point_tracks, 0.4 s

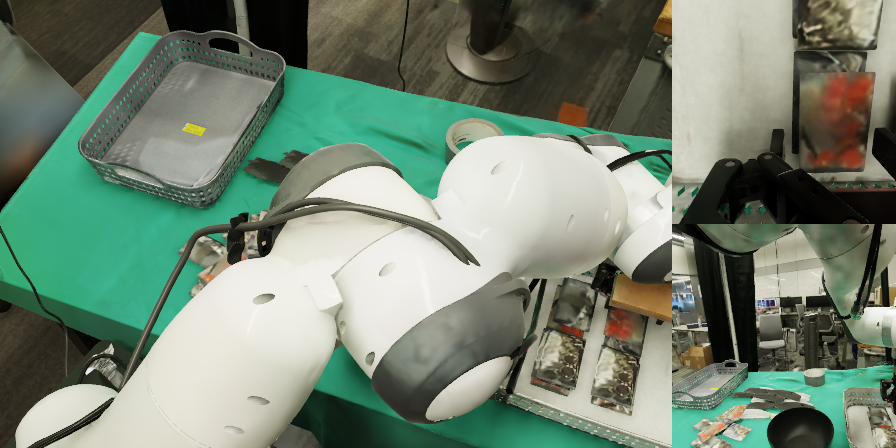R 424 122 1014, 5 57 82, -93 -27 25, 64. Camera 961, 0 -56 -83
0: (660.4, 265.3, 0.916)
1: (664.3, 318.6, 1.004)
2: (603.4, 300.7, 1.025)

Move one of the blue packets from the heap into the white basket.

0: (658.7, 264.2, 0.915)
1: (662.5, 317.7, 1.002)
2: (601.7, 299.7, 1.023)
